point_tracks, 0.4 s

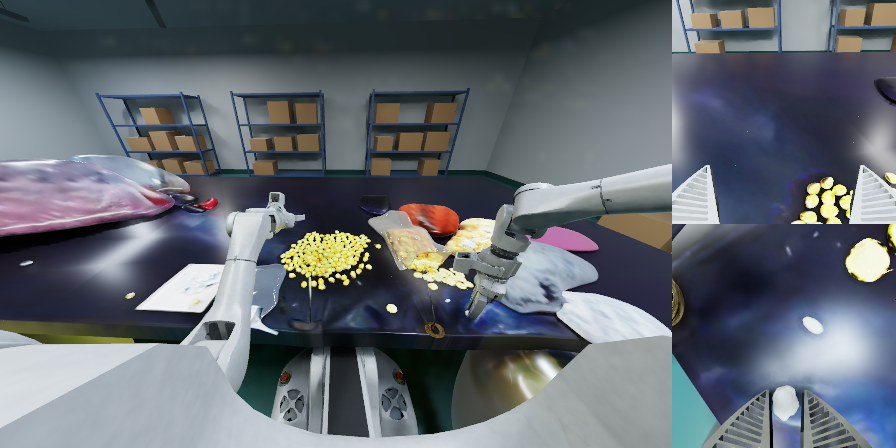R 442 286 613, 1 88 48, 53 -41 74, 26. L -210 -32 851, 0 -9 100, 100 1 0, 119. Base. Camera 566, -1 -88 -48
0: (485.2, 285.2, 0.555)
1: (471.6, 317.2, 0.596)
2: (471.5, 306.6, 0.630)
10: (281.9, 218.4, 0.732)
11: (304.9, 217.1, 0.851)
12: (274.3, 216.8, 0.851)
base: (0.000, 0.000, 0.000)

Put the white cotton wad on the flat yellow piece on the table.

0: (484.9, 286.1, 0.556)
1: (471.5, 317.1, 0.599)
2: (471.5, 308.7, 0.626)
10: (281.9, 218.5, 0.732)
11: (304.9, 217.1, 0.851)
12: (274.3, 216.8, 0.852)
